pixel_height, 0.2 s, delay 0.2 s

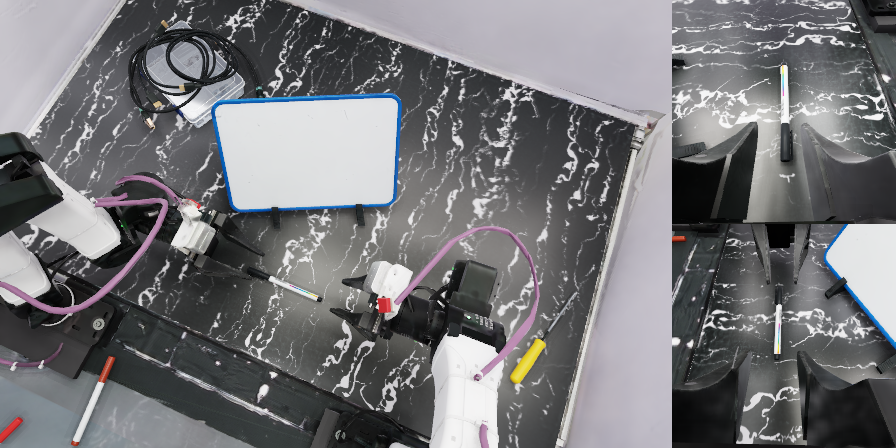R 22 702 109, -90 22 37, 39 1 92, 41. L -135 766 174, 92 13 -38, -38 2 -92, 40. Camera 822, 1 95 30, 100 -1 0

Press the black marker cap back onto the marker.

R344296120501500499500 L237259074497500506501
